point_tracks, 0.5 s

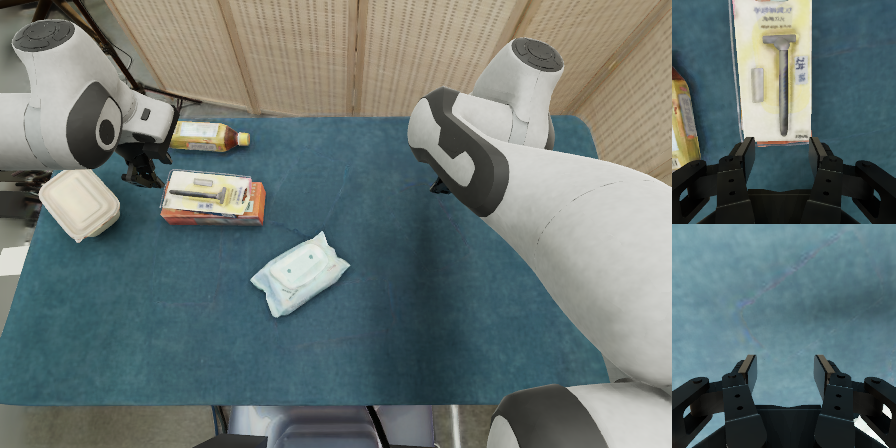R 210 -99 781, -13 35 93, -18 91 -37, 47. L -350 -107 759, 0 37 93, -14 92 -36, 45. Camera 852, 0 -37 -93
0: (464.2, 143.8, 0.670)
1: (439.4, 161.8, 0.794)
2: (436.9, 190.1, 0.769)
10: (130.5, 135.1, 0.648)
11: (155.4, 184.6, 0.748)
12: (165.3, 156.1, 0.771)

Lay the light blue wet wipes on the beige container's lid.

0: (449.4, 148.2, 0.682)
1: (424.6, 165.5, 0.805)
2: (425.4, 194.0, 0.780)
10: (142.1, 164.0, 0.646)
11: (167.4, 210.0, 0.746)
12: (173.4, 180.3, 0.770)
